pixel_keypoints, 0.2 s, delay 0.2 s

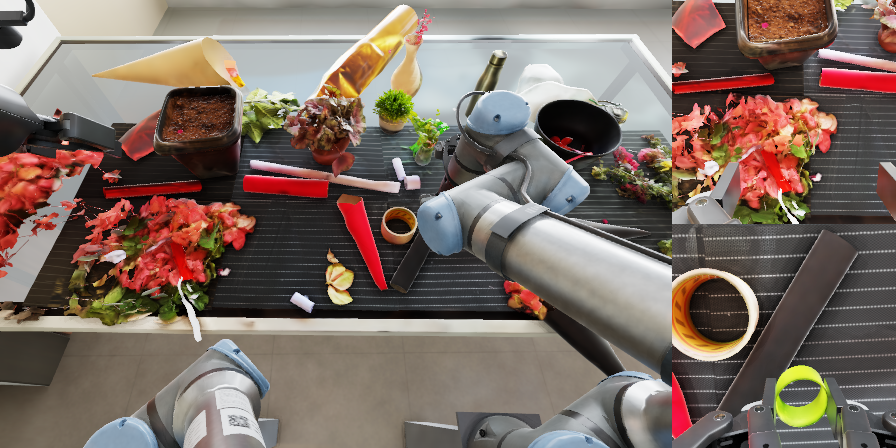R 240 -3 724, 2 51 86, 100 1 -3, 34. L -345 -101 448, 4 3 100, 100 -1 -4, 88. Camera 744, -1 -50 -86

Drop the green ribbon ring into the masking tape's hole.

R618442492592492493611492493
